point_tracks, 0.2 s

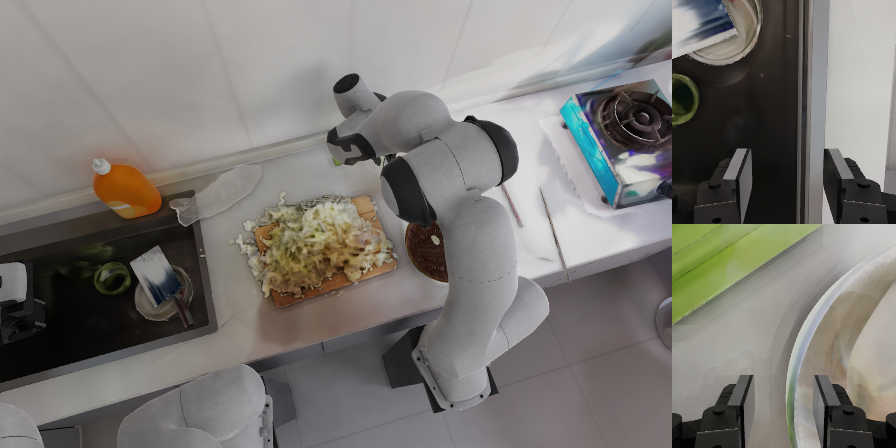R 143 -192 1288, 36 44 82, 90 7 -44, 30. L -595 179 847, 0 38 92, 28 89 -37, 36. Camera 1372, 0 -38 -93
0: (371.8, 136.0, 1.190)
1: (375.9, 160.1, 1.299)
2: (391.6, 160.2, 1.277)
10: (-9.7, 301.3, 0.736)
11: (35.6, 328.3, 0.837)
12: (35.1, 300.8, 0.858)

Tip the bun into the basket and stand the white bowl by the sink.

0: (372.2, 136.2, 1.187)
1: (376.2, 160.4, 1.297)
2: (391.9, 160.5, 1.275)
10: (-9.5, 301.4, 0.737)
11: (35.8, 328.4, 0.837)
12: (35.2, 300.9, 0.858)
